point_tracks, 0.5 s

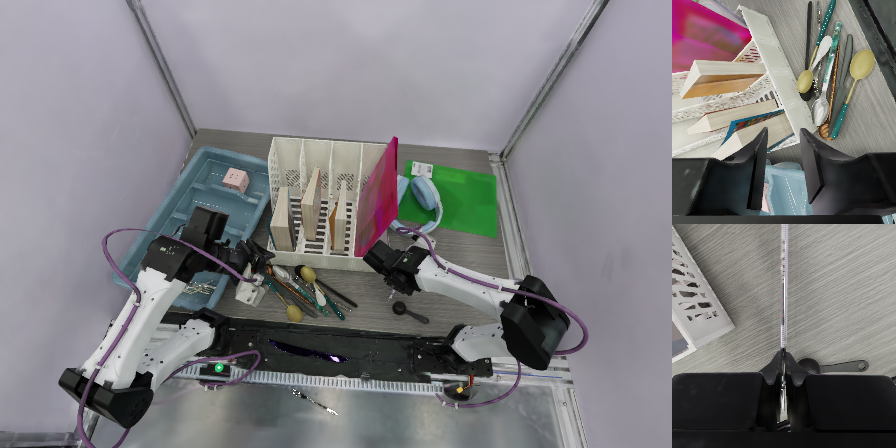R 179 153 964, 27 1 96, 84 48 -24, 3. L -160 91 818, 74 26 62, -45 88 16, 32. Camera 978, 2 -51 -86
0: (396.0, 286.8, 0.849)
1: (397.0, 277.4, 0.967)
2: (404.5, 281.7, 0.961)
10: (219.3, 252.0, 0.744)
11: (263.2, 272.5, 0.823)
12: (272.5, 253.4, 0.814)

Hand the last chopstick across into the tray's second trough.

0: (419.5, 314.2, 0.774)
1: (403.4, 299.6, 0.893)
2: (411.1, 300.8, 0.894)
10: (219.3, 252.0, 0.744)
11: (263.2, 272.5, 0.823)
12: (272.5, 253.3, 0.814)
